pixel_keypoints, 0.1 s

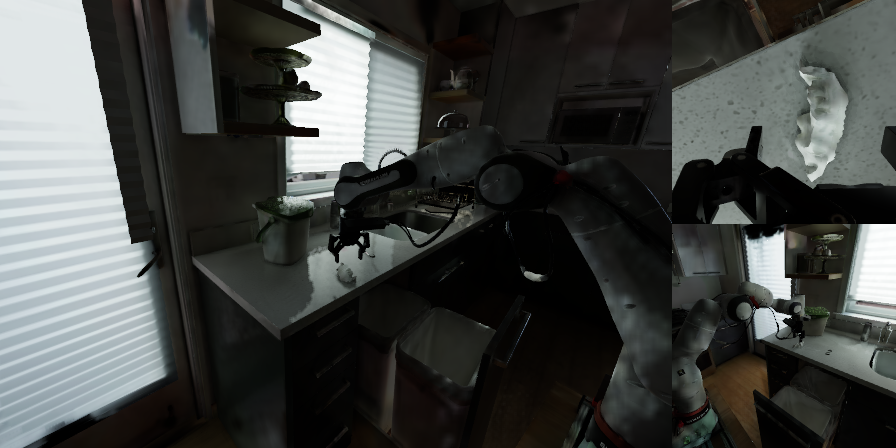R 45 133 969, -2 96 29, -93 9 -36, 84. Camera 477, 3 -96 -29

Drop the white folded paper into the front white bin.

R511518515522562514496567515
